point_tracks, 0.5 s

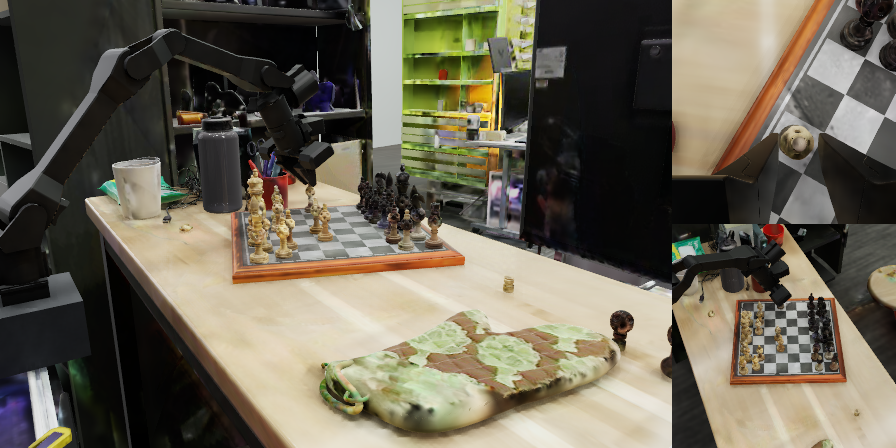R -58 -91 1161, 37 77 53, 64 20 -74, 22. Camera 324, -1 -96 -28
0: (284.3, 131.6, 1.097)
1: (302.1, 179.1, 1.176)
2: (314.4, 182.0, 1.145)

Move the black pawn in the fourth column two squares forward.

0: (279.1, 114.4, 1.081)
1: (297.6, 163.7, 1.159)
2: (309.9, 166.2, 1.128)
